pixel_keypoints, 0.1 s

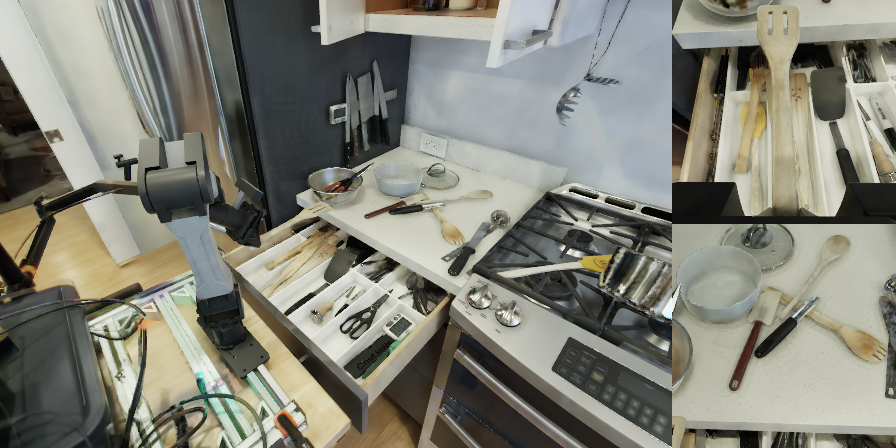R -230 53 938, 55 29 78, 65 44 -62, 21. Camera 626, -3 -82 -58

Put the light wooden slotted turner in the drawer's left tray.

R384515498419531488422535501
